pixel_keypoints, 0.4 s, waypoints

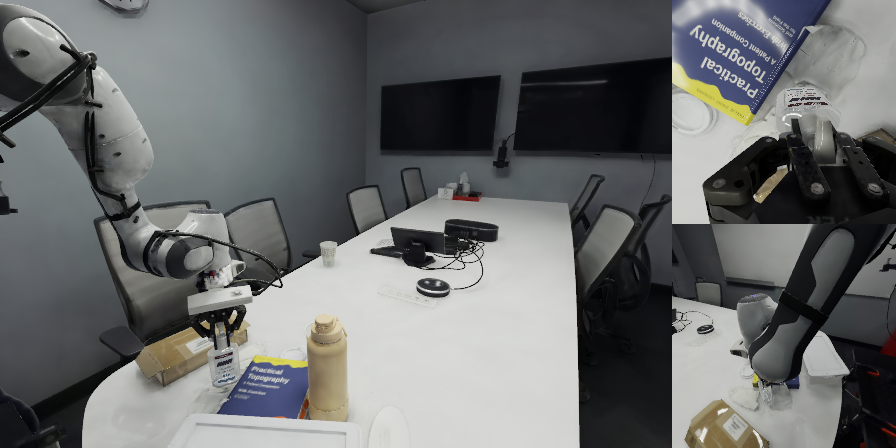R -291 301 831, 1 96 28, -92 12 -37, 27. Camera 638, -1 -97 -26

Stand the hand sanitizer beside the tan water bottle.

R378602486388666479380669490
